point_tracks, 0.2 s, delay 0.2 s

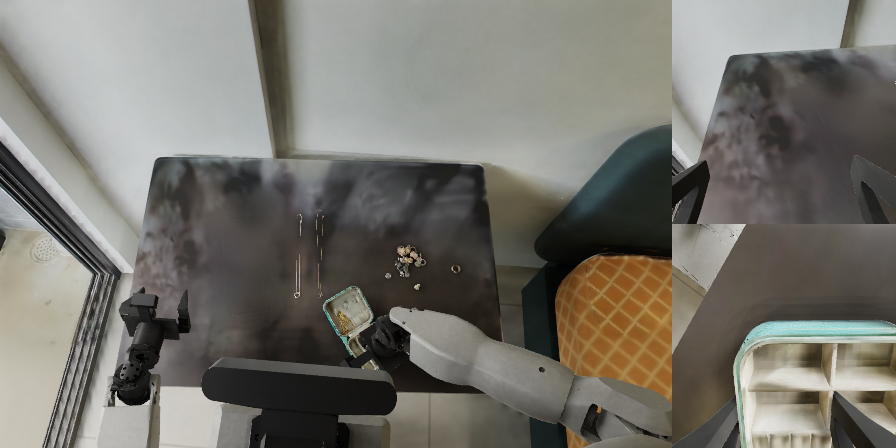R 95 300 1243, -11 49 86, -57 -75 35, 49. L -366 149 1165, 5 -70 72, 100 8 2, 89. Camera 1276, 1 -44 -90
0: (388.3, 340.0, 1.139)
1: (387.0, 369.0, 1.231)
2: (369.0, 343.8, 1.255)
10: (147.5, 342.0, 1.079)
11: (189.7, 296.1, 1.165)
12: (138.3, 292.0, 1.164)

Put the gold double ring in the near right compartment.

0: (389.0, 338.6, 1.133)
1: (389.6, 370.6, 1.222)
2: (367.5, 339.8, 1.251)
10: (147.4, 342.0, 1.079)
11: (189.6, 296.1, 1.165)
12: (138.2, 292.0, 1.164)
